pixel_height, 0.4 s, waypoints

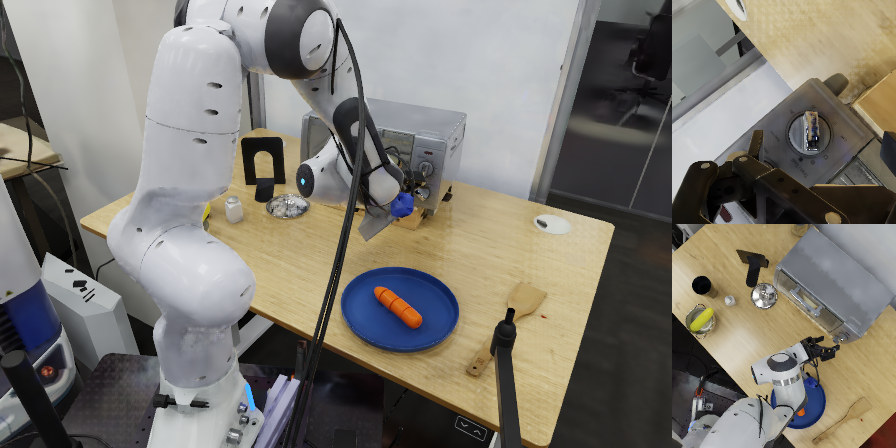R 189 619 1043, 74 42 53, -61 75 26, 88. Camera 736, 0 56 83, 100 0 0

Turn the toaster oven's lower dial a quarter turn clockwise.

R399192147500501499499
